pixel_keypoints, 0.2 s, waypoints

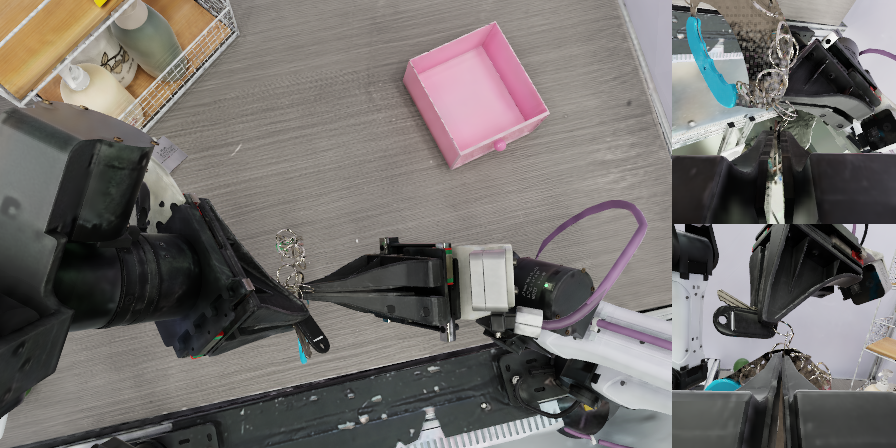R -16 58 433, -86 3 -51, -5 -100 1, 3. L -42 67 398, 57 4 82, 64 -64 -41, 4. Camera 764, 0 -18 -98

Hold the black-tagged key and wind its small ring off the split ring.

R585578505481619505480573505 L320652499455614502441634498
